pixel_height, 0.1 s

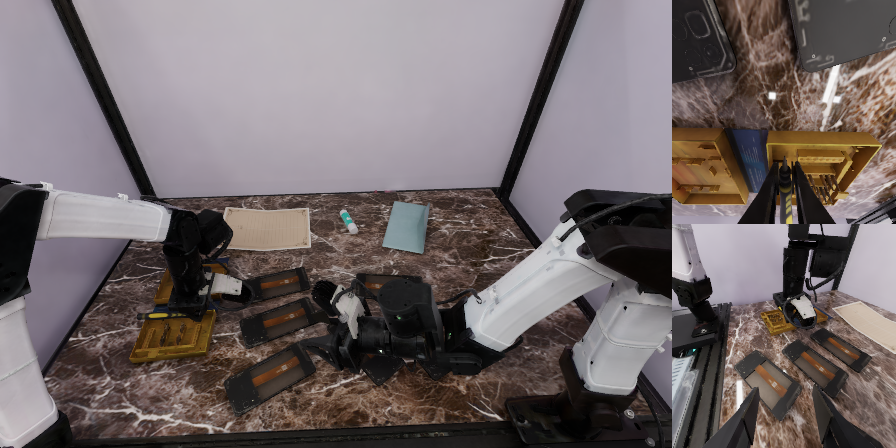R -46 499 329, -90 31 30, 31 0 95, 52. L -302 591 432, -11 99 -2, 14 0 -99, 11. Camera 622, -1 63 78, 100 1 0

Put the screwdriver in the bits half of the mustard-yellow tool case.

R313330123500500500501 L199315023500500499489
